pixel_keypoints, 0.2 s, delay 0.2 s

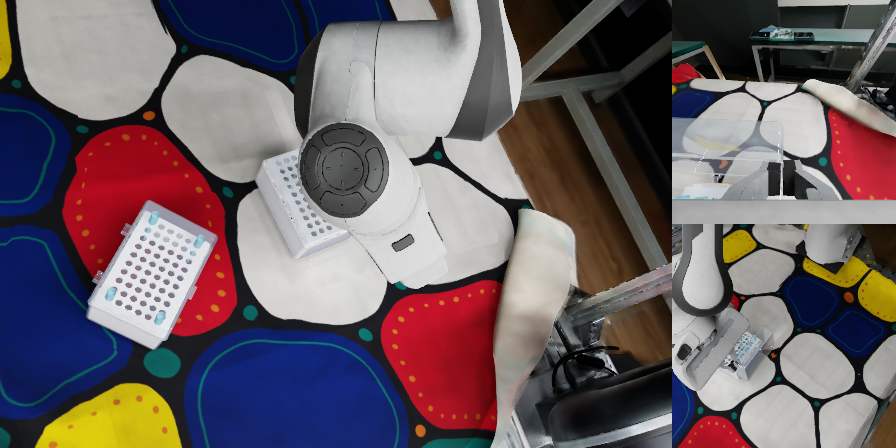R 63 -24 810, 20 6 98, 48 86 -15, 2. Camera 761, 40 -39 -83

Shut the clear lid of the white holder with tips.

R510501511549479498556499499
